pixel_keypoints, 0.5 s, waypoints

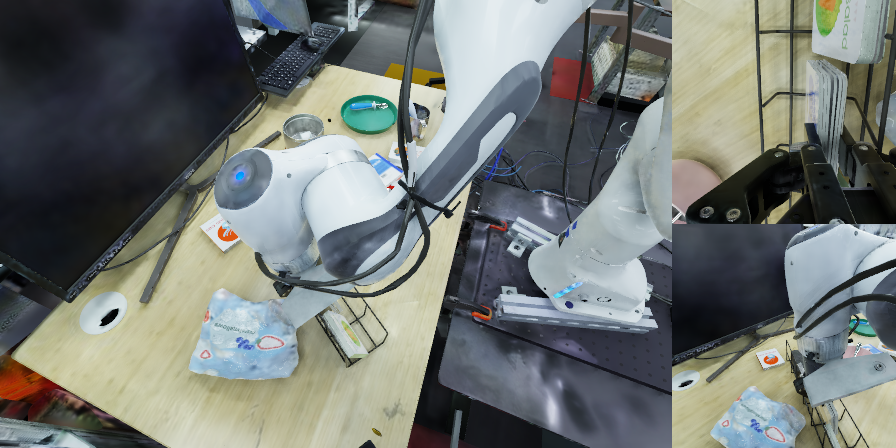R -32 110 631, 18 46 87, -81 57 -13, 16. Camera 684, 0 -58 -82

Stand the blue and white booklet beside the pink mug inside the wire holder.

R465556505486585503477594506
